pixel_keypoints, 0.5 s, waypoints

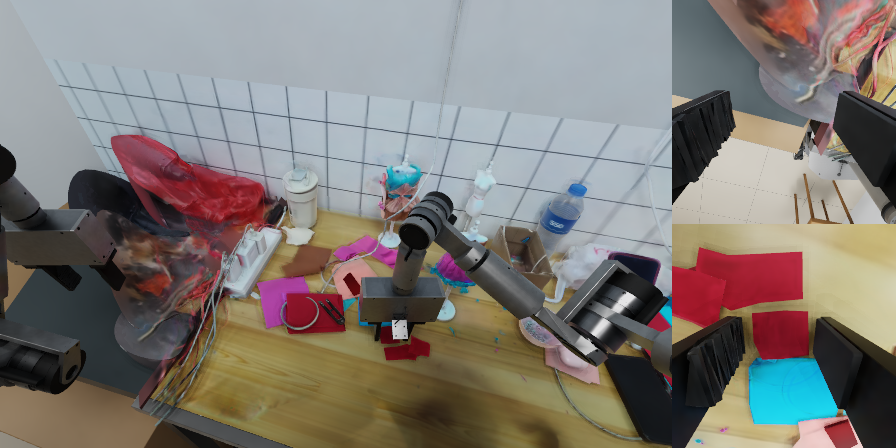R 116 228 674, -1 72 69, -100 0 -1, 51. L -441 103 584, -1 67 74, 100 0 1, 72. Base. Camera 648, 1 -73 -69

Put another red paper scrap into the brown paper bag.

R562615507568662506539663506 L219521501285584501235584500 B500500500
